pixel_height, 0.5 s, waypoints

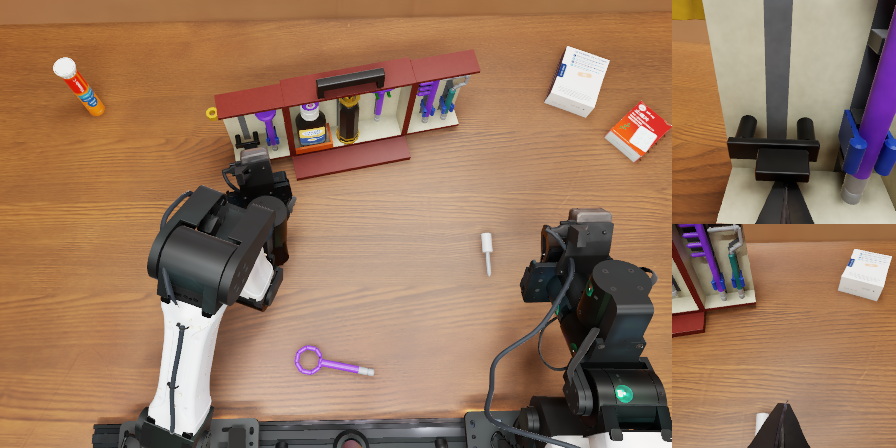R 282 728 233, -3 49 87, 100 2 3, 0. L -139 878 417, -20 20 96, 98 -2 21, 0. Camera 919, 0 95 32, 100 0 0

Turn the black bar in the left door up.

R547235191500500500500 L255153056500501501500
